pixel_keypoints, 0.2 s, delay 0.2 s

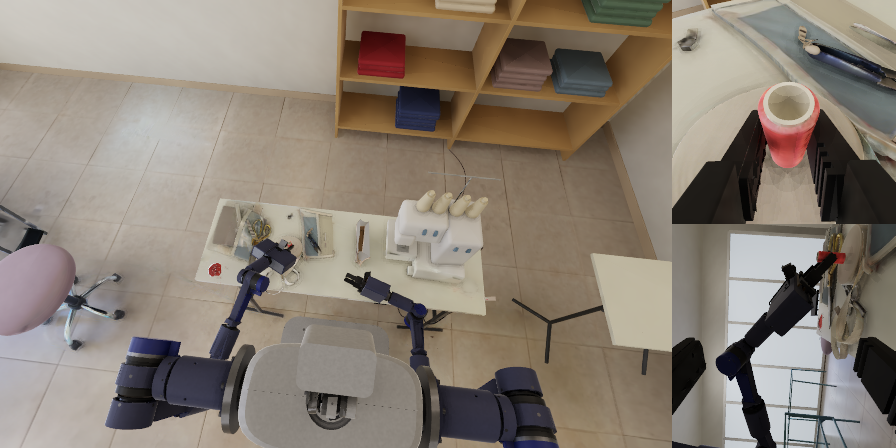R 47 203 1227, -91 -40 11, -5 38 92, 67. L -193 90 1351, 43 -31 85, 83 50 -23, 17. Camera 1312, 2 -44 -90

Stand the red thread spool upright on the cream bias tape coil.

R542601500514578504512585496 L437550504460539502448527506
